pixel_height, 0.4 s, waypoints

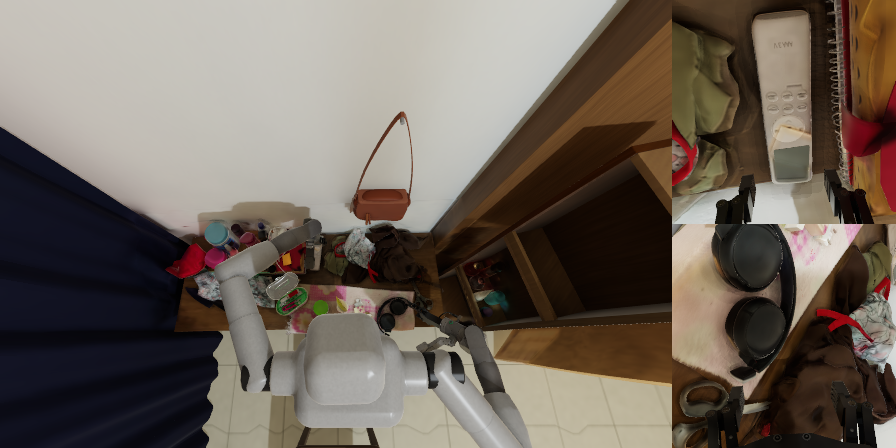R 300 1210 104, -55 71 45, -54 -71 46, 72. L -113 1249 408, 2 99 11, -99 1 11, 56. Camera 1323, -2 93 37, 100 2 0

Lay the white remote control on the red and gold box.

R415310113500500500501 L317247017500500500501
